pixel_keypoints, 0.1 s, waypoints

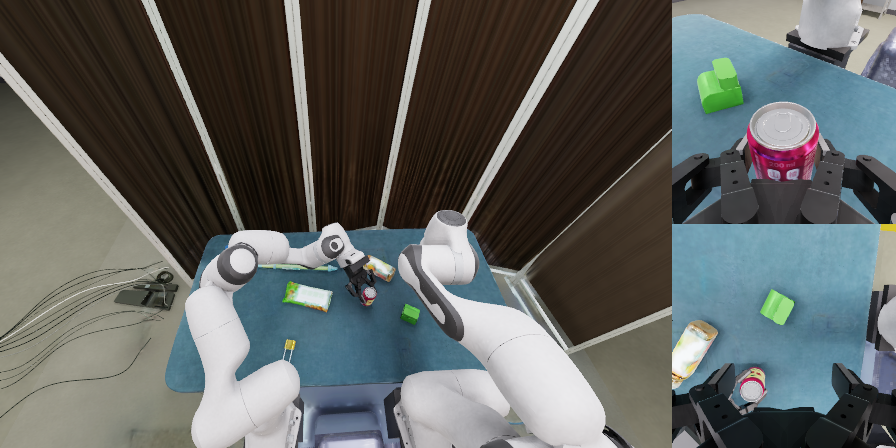R 276 200 909, -2 66 75, 4 75 -66, 85. L 134 295 1115, 48 87 -1, -79 44 -43, 50. Camera 1128, 0 -63 -77

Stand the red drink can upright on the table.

L518569528530609526536604508
